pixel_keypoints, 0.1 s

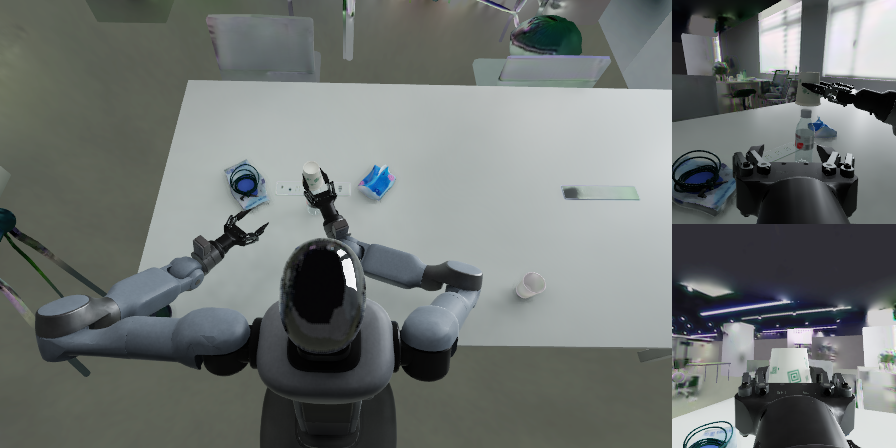R -80 -169 1334, -39 -89 24, 92 -35 19, 58. L -257 -23 1336, 62 -57 55, 77 56 -30, 79. Camera 1343, 0 -47 -88

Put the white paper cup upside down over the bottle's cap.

R490470504466428505486418504 L396521500435503499412476501
